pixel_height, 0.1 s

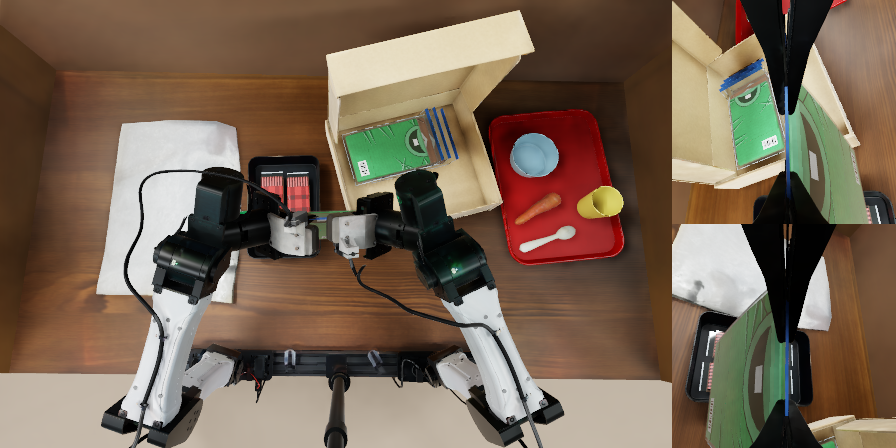R 6 695 143, -76 58 28, 0 -44 90, 1. L -50 694 142, 75 59 29, 0 44 -90, 1. Camera 1056, 0 98 18, 100 0 0

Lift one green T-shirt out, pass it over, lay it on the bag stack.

R340217361500500500535 L308217362500501499499
